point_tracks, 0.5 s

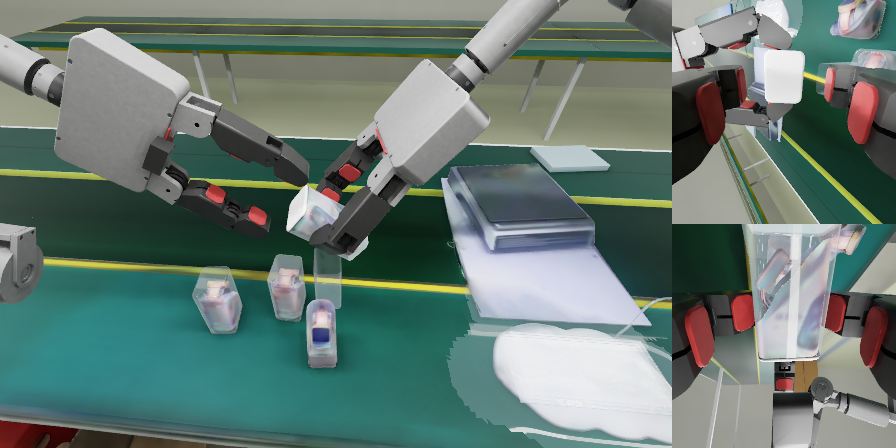R -27 -3 545, -63 62 46, 6 63 -77, 50. L -90 -38 503, 82 43 39, -58 59 56, 106. Base. Head 0 42. Camera 602, -1 -74 -67
0: (368.0, 173.2, 0.490)
1: (319.7, 209.9, 0.572)
2: (320.6, 235.8, 0.518)
10: (204.3, 161.7, 0.456)
11: (260.9, 223.7, 0.538)
12: (299.5, 172.9, 0.467)
base: (0.000, 0.000, 0.000)
head: (-0.001, 0.734)

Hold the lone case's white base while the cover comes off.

0: (366.7, 173.6, 0.488)
1: (318.5, 212.3, 0.566)
2: (319.3, 234.4, 0.520)
10: (224.8, 171.6, 0.468)
11: (278.5, 228.3, 0.550)
12: (315.5, 184.6, 0.481)
head: (0.000, 0.732)
